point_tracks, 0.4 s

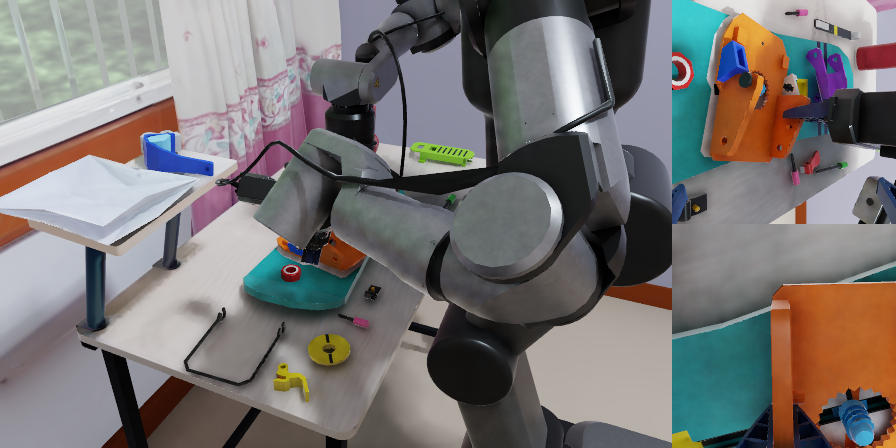R 21 -3 1082, 1 87 49, -60 40 -69, 9. L -21 -15 872, -1 10 100, 22 -97 9, 101. Camera 601, 0 -87 -50
0: (346.6, 165.8, 1.023)
1: (351.1, 219.7, 1.092)
2: (342.4, 225.5, 1.072)
10: (321.2, 204.5, 0.752)
11: (331.0, 177.4, 0.878)
12: (314.2, 251.9, 0.866)

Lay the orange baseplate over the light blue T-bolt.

0: (346.1, 168.0, 1.026)
1: (349.2, 222.3, 1.092)
2: (343.2, 226.4, 1.078)
10: (321.0, 204.3, 0.752)
11: (330.9, 177.3, 0.878)
12: (314.1, 251.8, 0.866)
